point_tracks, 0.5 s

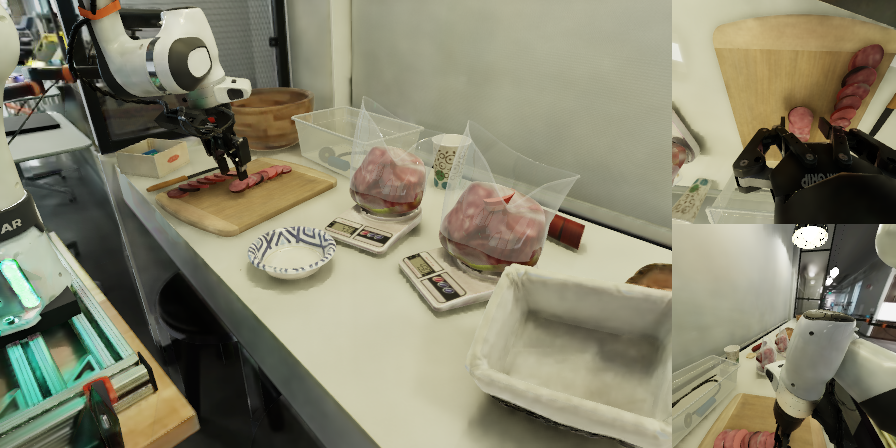R -233 -115 987, 15 81 57, -77 -27 58, 63. Camera 416, -3 -88 -47
0: (218.0, 124.3, 0.918)
1: (245.8, 177.5, 0.962)
2: (222.7, 170.1, 1.011)

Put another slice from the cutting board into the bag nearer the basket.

0: (222.2, 137.1, 0.939)
1: (249.5, 188.2, 0.985)
2: (226.8, 180.2, 1.033)
